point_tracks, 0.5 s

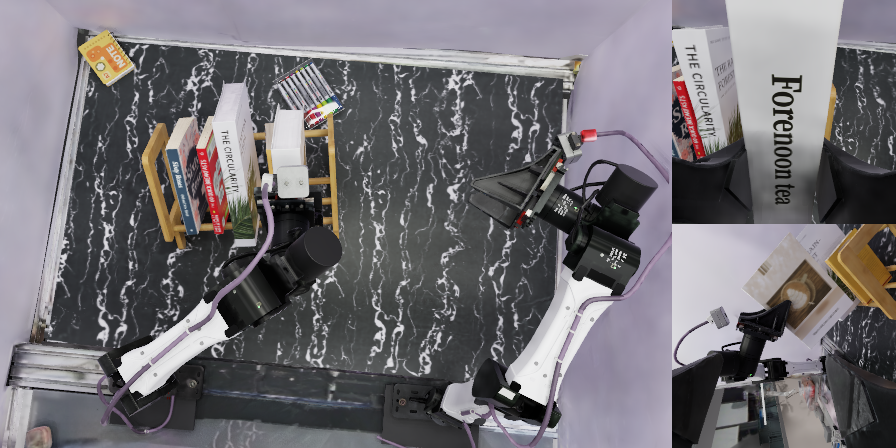R 218 -52 834, -82 -52 25, 18 18 97, 90. L -72 -60 892, -4 -86 50, 100 -4 2, 42. Camera 1231, 0 -13 -99
0: (553.2, 231.1, 0.804)
1: (483.2, 179.9, 0.782)
2: (478.0, 197.7, 0.887)
10: (291.6, 253.1, 0.832)
11: (310.6, 186.0, 0.892)
12: (272.2, 187.5, 0.891)

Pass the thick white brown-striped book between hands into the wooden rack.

0: (553.2, 231.0, 0.804)
1: (483.1, 179.8, 0.781)
2: (477.9, 197.7, 0.888)
10: (300.4, 247.2, 0.864)
11: (309.0, 182.9, 0.924)
12: (290.0, 183.6, 0.923)
